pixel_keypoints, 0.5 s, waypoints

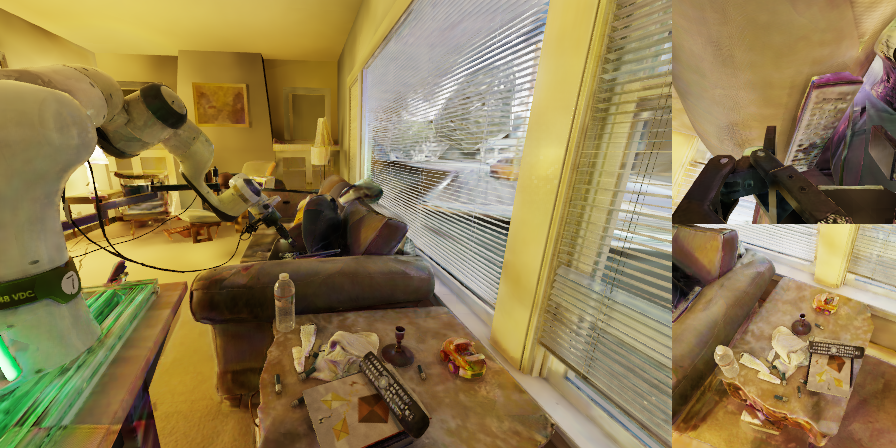R -175 82 1129, 63 76 18, -21 -6 98, 71. Camera 579, 2 -96 -27

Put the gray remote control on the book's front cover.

R437498517458531518456528507
